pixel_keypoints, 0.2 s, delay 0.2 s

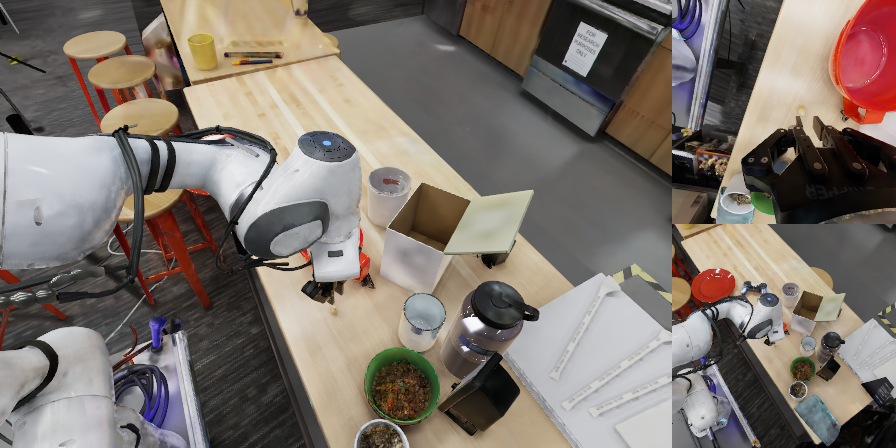R -5 129 721, 1 66 75, 63 -59 51, 24. Camera 697, 0 -66 -75

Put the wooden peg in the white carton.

R497554521491621520504600516
